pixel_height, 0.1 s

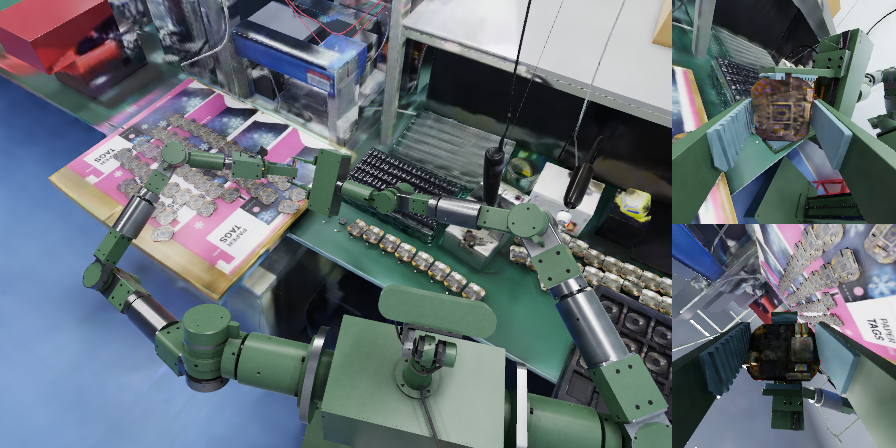R -107 900 838, -77 26 59, -22 76 -62, 55. L -120 896 834, 96 26 8, 23 -60 -77, 52. Camera 1119, 0 80 59, 100 0 0

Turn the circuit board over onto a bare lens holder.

R296171219500500500485 L291171222500500500508
